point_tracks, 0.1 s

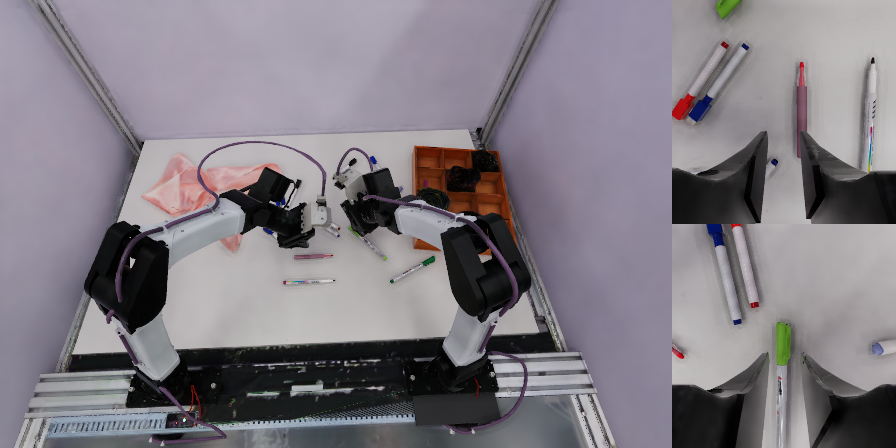R 57 -2 959, -44 -1 90, 72 -60 35, 26. L -75 38 904, 66 30 69, 6 90 -44, 26. Camera 864, 0 -54 -84
0: (381.6, 223.4, 0.851)
1: (351.0, 228.3, 0.951)
2: (363.0, 218.1, 0.967)
10: (269.3, 225.1, 0.821)
11: (306.7, 247.2, 0.894)
12: (306.4, 230.8, 0.914)

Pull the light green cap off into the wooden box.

0: (377.1, 223.4, 0.870)
1: (348.7, 229.6, 0.971)
2: (360.5, 220.0, 0.987)
10: (269.4, 225.1, 0.822)
11: (306.7, 247.2, 0.894)
12: (306.4, 230.8, 0.914)
